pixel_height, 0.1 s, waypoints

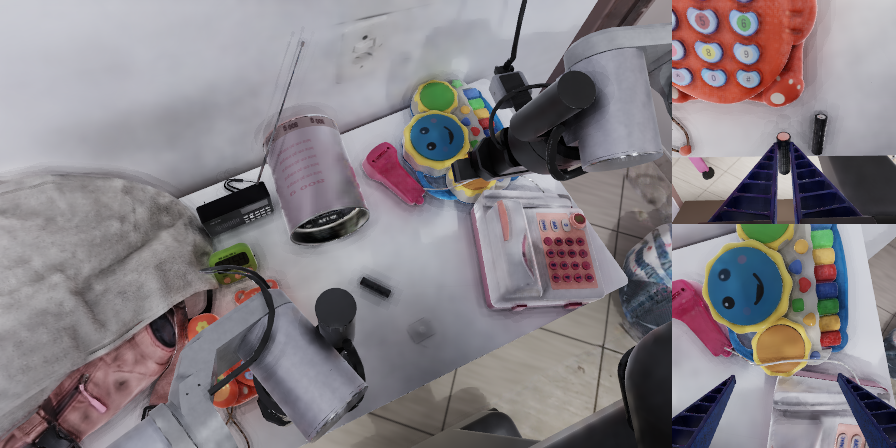R 237 648 341, -10 95 30, 98 3 21, 103. L -27 704 21, 2 100 -4, 90 0 44, 13. Camera 746, 0 93 37, 100 0 0

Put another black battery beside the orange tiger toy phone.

R491172097500500500501 L316396035499500500487
